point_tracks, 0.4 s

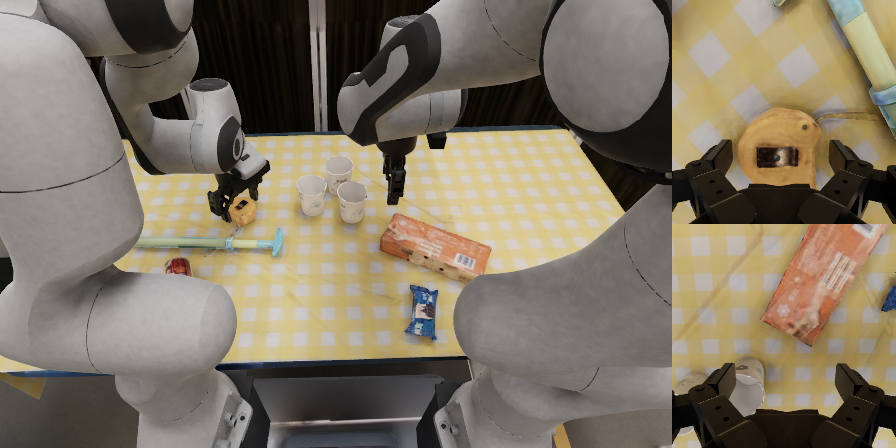R 112 -79 825, 1 65 76, 2 76 -65, 85. L -232 -40 974, 0 65 76, -59 61 -53, 83. Camera 739, -1 -65 -76
0: (396.3, 138.8, 0.734)
1: (387.6, 169.0, 0.859)
2: (392.9, 204.4, 0.791)
10: (231.3, 170.6, 0.883)
11: (225.5, 220.5, 0.947)
12: (255.7, 195.7, 1.001)

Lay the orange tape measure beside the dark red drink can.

0: (396.4, 138.8, 0.734)
1: (387.7, 169.0, 0.859)
2: (392.9, 204.5, 0.791)
10: (231.1, 170.7, 0.884)
11: (225.8, 220.1, 0.948)
12: (254.9, 196.1, 1.001)
